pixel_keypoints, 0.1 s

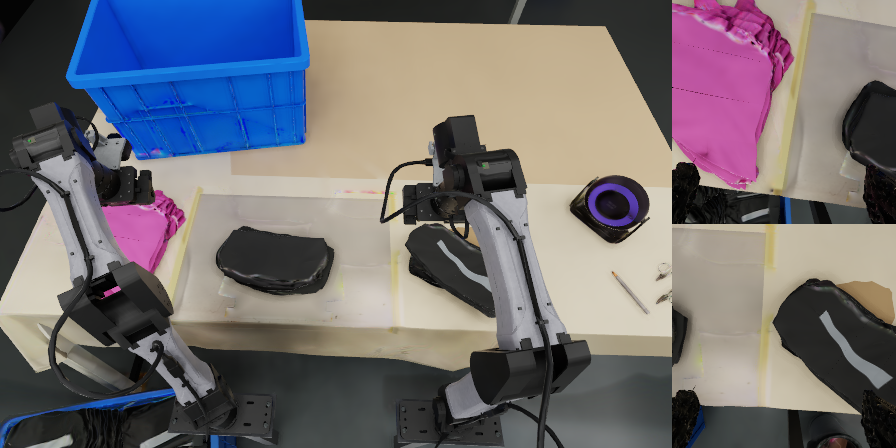R 185 -22 756, -1 17 99, 100 -1 1, 92. L -414 -51 798, -3 21 98, 100 -8 5, 91. Camera 914, 0 -52 -85

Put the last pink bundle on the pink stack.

R616460500567483500628482500 L256435482321456487261464485
